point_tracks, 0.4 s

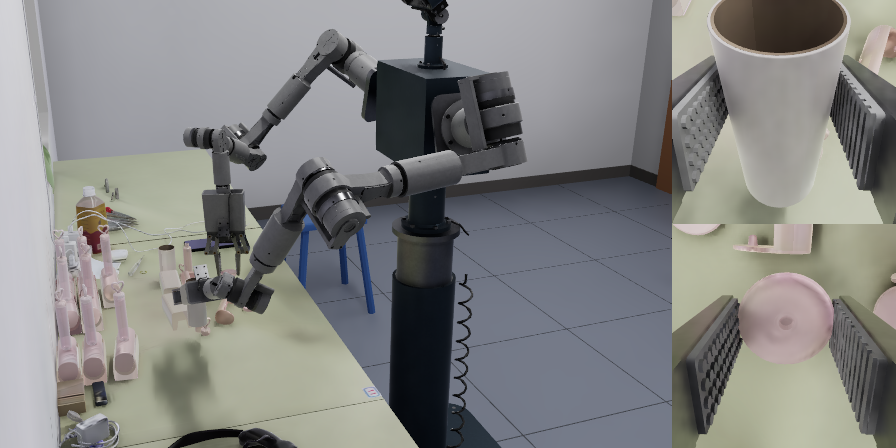R -263 110 1929, 2 95 32, -100 2 0, 38. L -302 152 1700, -32 13 94, 93 -13 34, 41. Base. Camera 846, 0 -94 -34
0: (225.4, 222.4, 1.891)
1: (240.5, 268.6, 1.929)
2: (216.9, 269.1, 1.929)
10: (205.2, 291.6, 1.587)
11: (209.9, 292.3, 1.710)
12: (182.0, 296.8, 1.690)
base: (0.000, 0.000, 0.000)

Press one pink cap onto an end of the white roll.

0: (225.2, 215.3, 1.884)
1: (238.9, 261.8, 1.921)
2: (219.6, 262.7, 1.920)
10: (211.7, 287.4, 1.587)
11: (212.7, 290.2, 1.707)
12: (189.9, 294.1, 1.689)
